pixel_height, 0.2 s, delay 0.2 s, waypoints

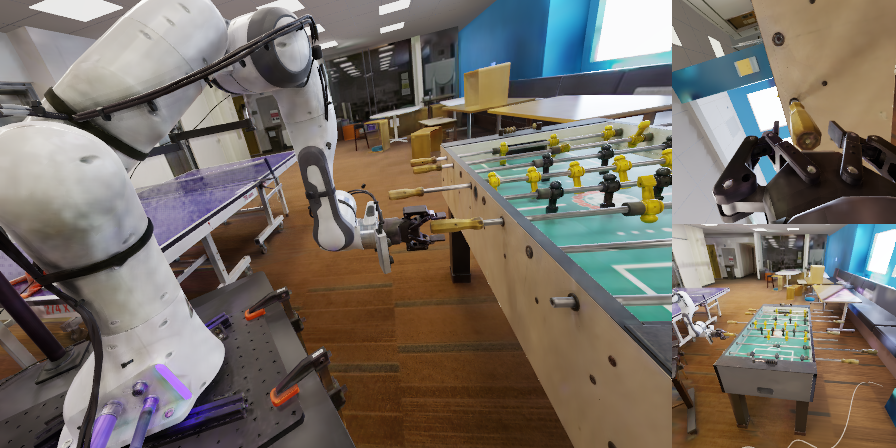R 224 344 650, 98 0 -18, 4 96 26, 75. Camera 417, -8 40 92, 98 19 0

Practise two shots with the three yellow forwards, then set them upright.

R444226075499500500459
